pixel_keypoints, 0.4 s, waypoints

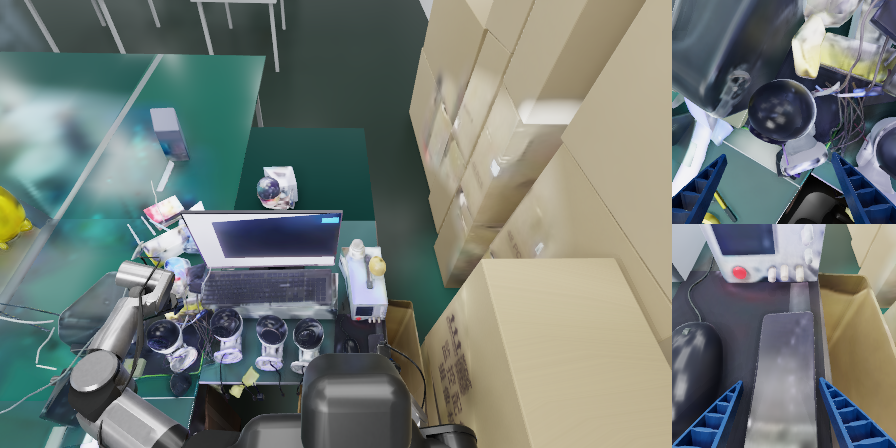R 143 472 1260, -7 -14 99, 100 -2 6, 66. L -548 292 1109, -31 54 78, 85 -22 48, 87. Camera 1294, 3 -63 -77

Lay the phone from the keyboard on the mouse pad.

R549726481531698484552696483 L321620500343631502303651498
